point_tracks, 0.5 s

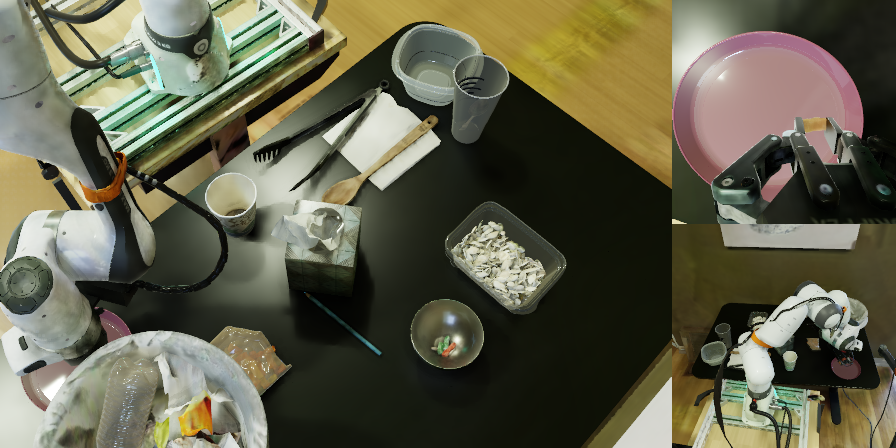R -380 232 1172, 0 46 89, 96 23 -12, 29. Camera 1168, 0 -46 -89
0: (82.2, 341.7, 1.066)
1: (91.7, 361.0, 1.175)
2: (118.9, 368.6, 1.169)

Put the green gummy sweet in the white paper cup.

0: (80.1, 340.6, 1.066)
1: (87.0, 359.1, 1.176)
2: (119.7, 368.6, 1.168)
